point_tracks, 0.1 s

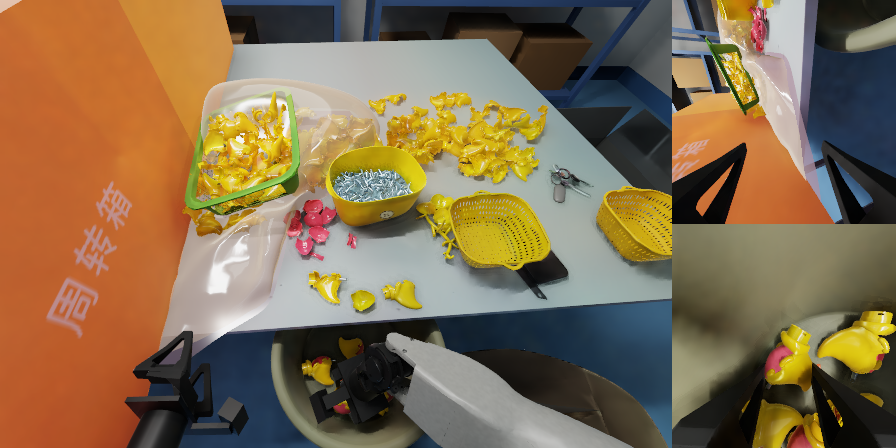R 24 369 567, -32 71 63, -42 -70 57, 52. L -228 211 430, -2 -54 84, 0 84 54, 89. Camera 520, 1 -57 -82
0: (369.5, 378.8, 0.490)
1: (355.0, 416.9, 0.546)
2: (339.7, 380.4, 0.587)
10: (152.8, 448.0, 0.329)
11: (203.6, 373.4, 0.460)
12: (184.2, 334.3, 0.401)

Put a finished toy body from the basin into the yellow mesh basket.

0: (377.4, 369.4, 0.451)
1: (356.9, 399.4, 0.519)
2: (349.3, 382.6, 0.537)
10: (152.0, 448.9, 0.331)
11: (202.9, 374.3, 0.461)
12: (183.5, 335.3, 0.402)
